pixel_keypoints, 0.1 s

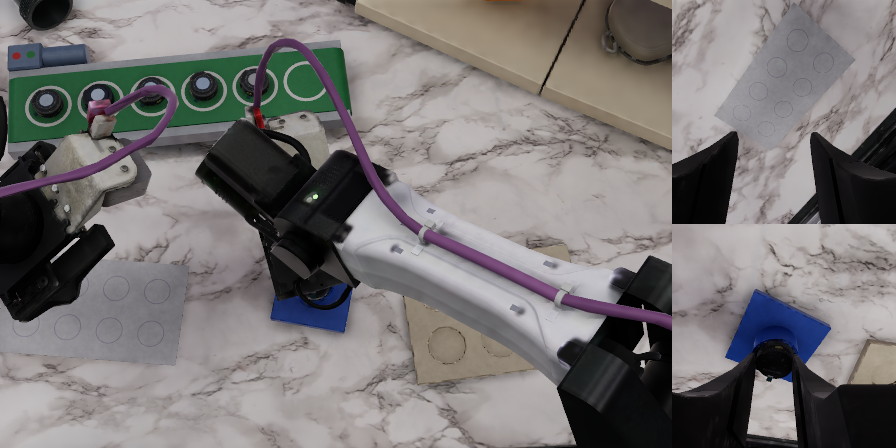R -24 46 841, -10 4 99, 96 -27 10, 30. L -244 34 753, 34 10 94, 56 78 -29, 55. Camera 853, 1 -35 -94

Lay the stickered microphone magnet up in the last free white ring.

R488572494457578495495561494 L131543499247611497205505500
